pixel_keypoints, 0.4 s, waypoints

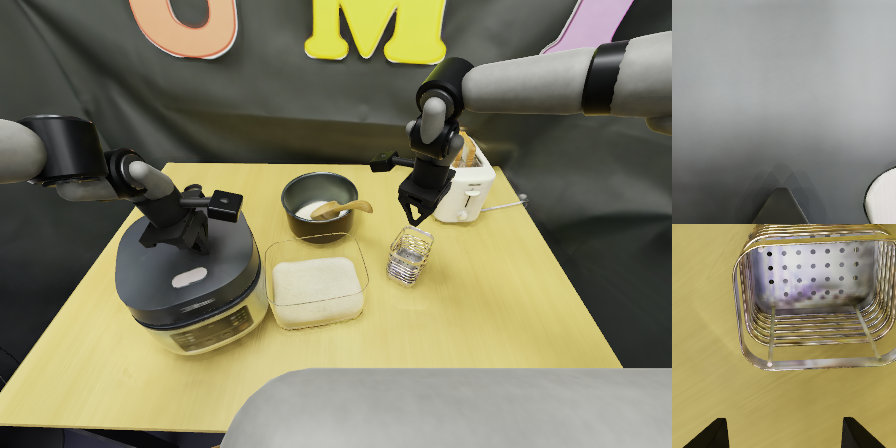R 161 -17 587, 1 69 72, 59 -59 55, 36. L -229 45 515, 19 67 72, 0 73 -68, 0. Base. Camera 623, 0 -69 -72

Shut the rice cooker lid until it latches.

R596411499576499502588477497 L330476522368556516370543516 B500500500
